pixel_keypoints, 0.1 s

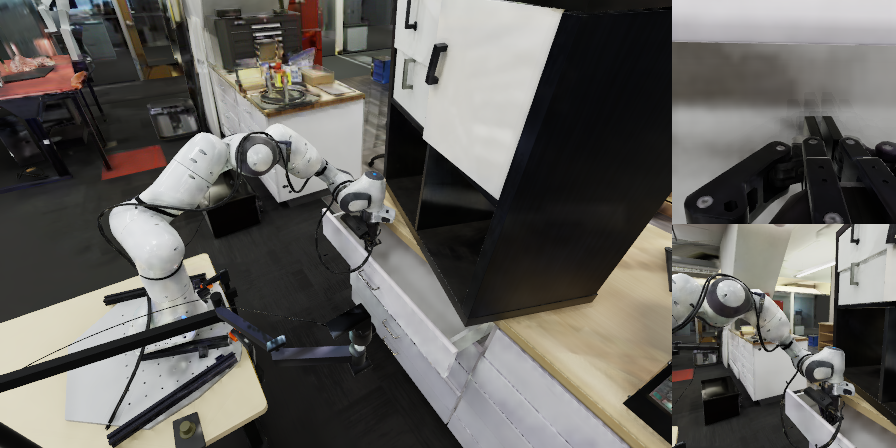R 130 102 1322, 0 79 62, -49 -54 68, 8. Camera 919, -1 -78 -62

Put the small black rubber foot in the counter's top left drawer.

R534503502533539505531535498
